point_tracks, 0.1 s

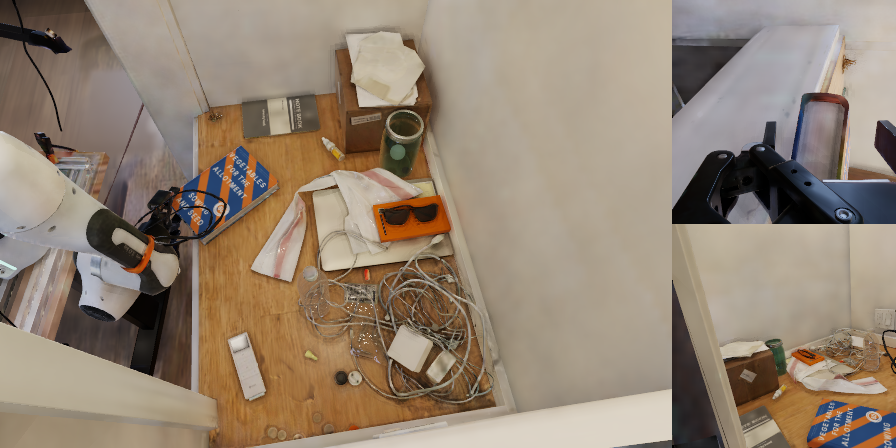R -391 -56 1067, 18 -67 72, 8 -72 -69, 74. Camera 946, 0 -45 -89
0: (154.7, 234.5, 0.980)
1: (181.4, 215.2, 1.099)
2: (174.8, 186.4, 1.035)

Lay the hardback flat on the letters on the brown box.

0: (154.5, 234.5, 0.980)
1: (180.2, 209.5, 1.085)
2: (176.4, 193.0, 1.048)
